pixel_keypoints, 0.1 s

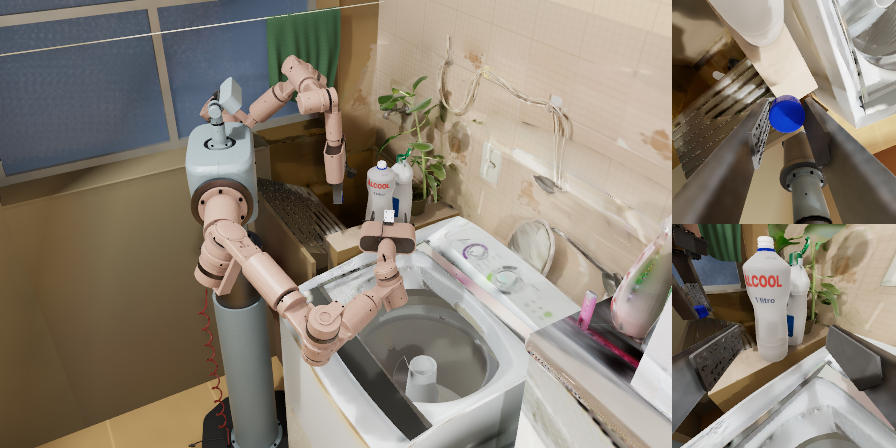R 155 -19 1729, 11 -41 91, 99 6 -9, 82. L 7 -85 1832, 6 83 56, -10 56 -82, 30. Camera 1603, 0 -83 -56

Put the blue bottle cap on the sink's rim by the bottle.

R554520493538492493573496493 L502433515503485521504480508
